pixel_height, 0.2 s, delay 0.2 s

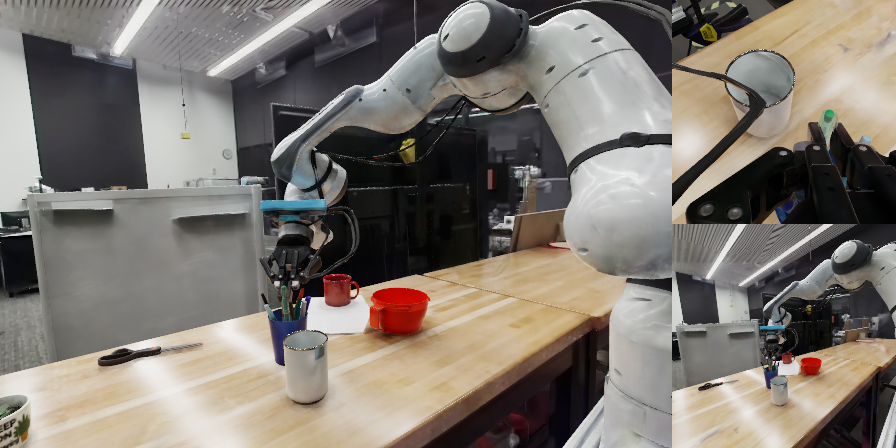R -105 191 617, -7 68 -73, -100 0 9, 13. Camera 337, 0 9 100, 100 3 0

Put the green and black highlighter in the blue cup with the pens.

R285298138502500501487
